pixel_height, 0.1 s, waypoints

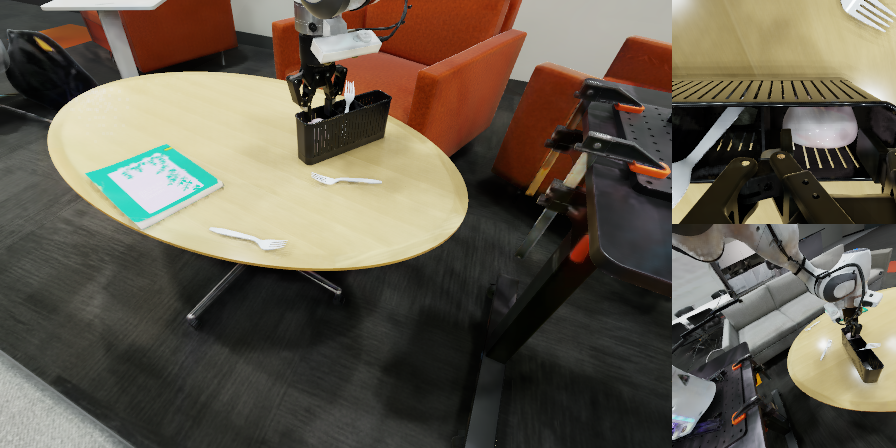R -29 342 707, 0 100 0, -80 0 -60, 52. Camera 454, 2 70 71, 100 -3 0

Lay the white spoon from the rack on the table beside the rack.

R316119098500501500508
